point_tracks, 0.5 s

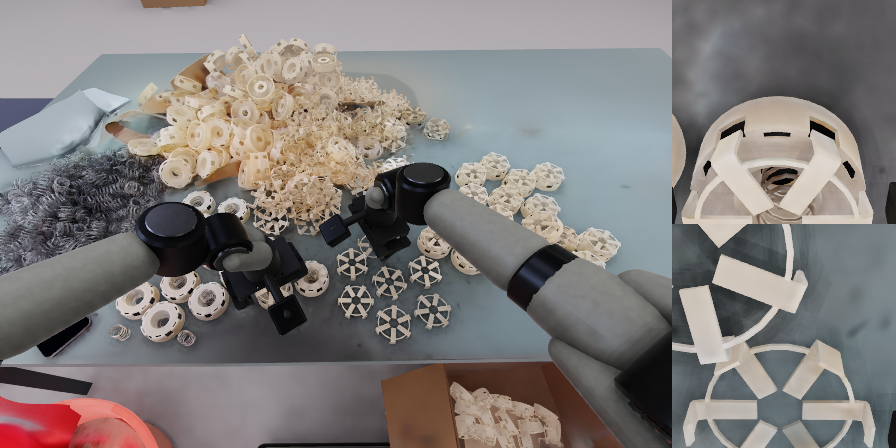R 78 34 607, 0 57 82, -40 -75 52, 78. L -113 113 537, 0 56 83, -86 43 -29, 76. Camera 538, 0 -57 -82
0: (382.3, 203.4, 0.509)
1: (386.8, 261.0, 0.581)
2: (363.8, 222.7, 0.633)
10: (257.8, 256.3, 0.438)
11: (246.9, 301.7, 0.524)
12: (296.6, 275.0, 0.551)

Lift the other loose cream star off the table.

0: (382.1, 203.3, 0.508)
1: (384.0, 256.2, 0.587)
2: (366.3, 226.4, 0.627)
10: (257.7, 254.6, 0.437)
11: (246.2, 300.5, 0.523)
12: (297.2, 273.1, 0.551)
